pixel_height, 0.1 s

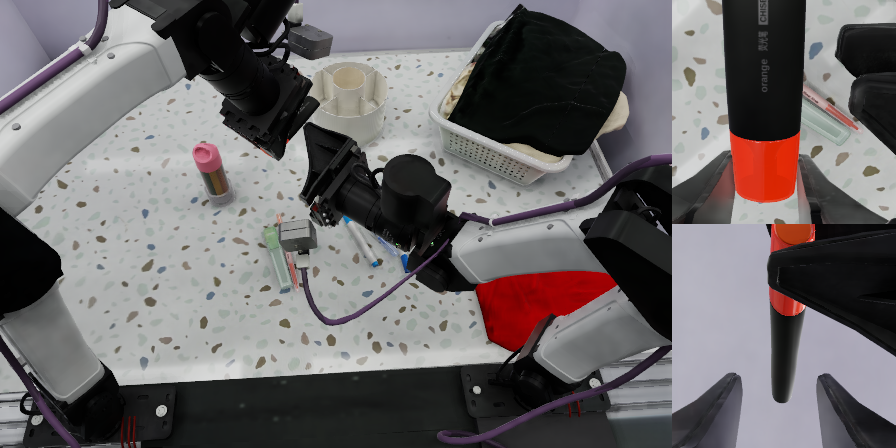R -39 499 439, -79 3 61, -15 -97 -16, 35. L -93 498 435, 27 90 35, 80 0 -60, 26. Camera 718, -1 85 52, 100 1 0

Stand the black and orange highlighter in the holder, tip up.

R299136218501500500499 L272144220500500500474
